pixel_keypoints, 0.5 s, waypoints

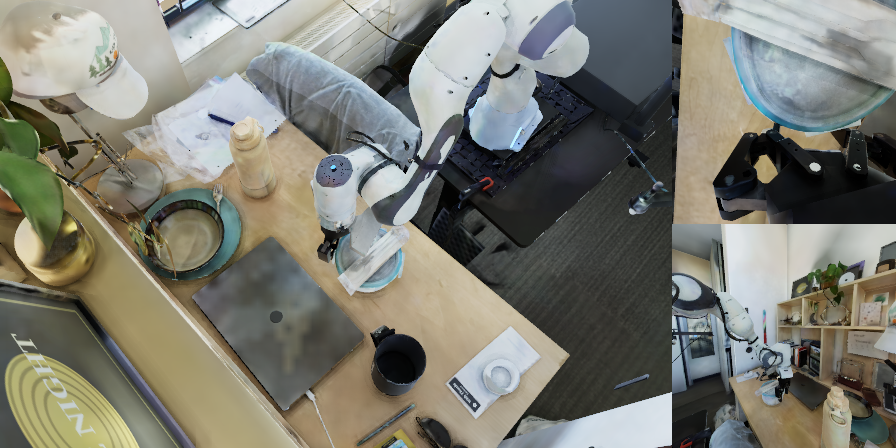R 3 51 1280, 2 44 90, -46 80 -38, 68. Camera 1219, -1 -45 -89

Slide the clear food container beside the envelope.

R531520485537530487521573486
